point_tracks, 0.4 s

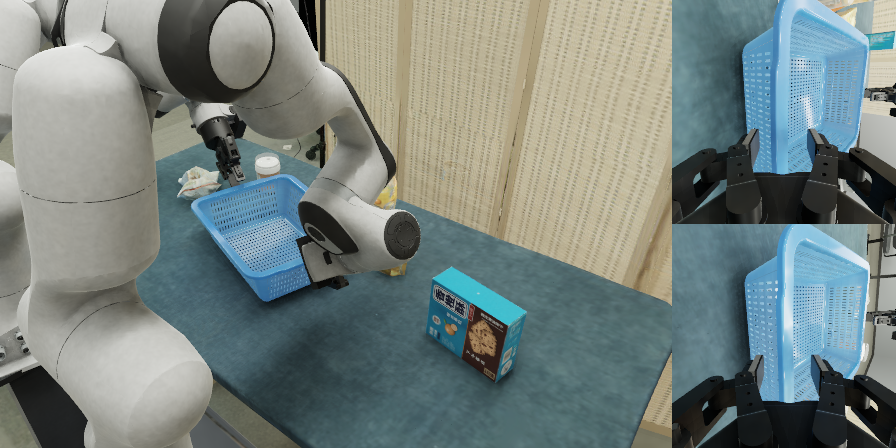R -44 65 1054, -43 15 89, -33 -95 0, 45. L -243 -109 1316, 42 88 -22, 33 -38 -87, 45. Camera 754, 0 -83 -55
0: (340.2, 250.8, 0.946)
1: (319.1, 272.6, 1.053)
2: (308.4, 241.5, 1.054)
10: (218.9, 138.3, 1.342)
11: (239.3, 173.5, 1.288)
12: (234.7, 185.4, 1.344)

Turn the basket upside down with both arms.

0: (338.1, 250.9, 0.956)
1: (314.4, 263.0, 1.063)
2: (310.3, 251.3, 1.063)
10: (220.7, 141.5, 1.341)
11: (239.9, 180.8, 1.304)
12: (238.1, 185.3, 1.326)
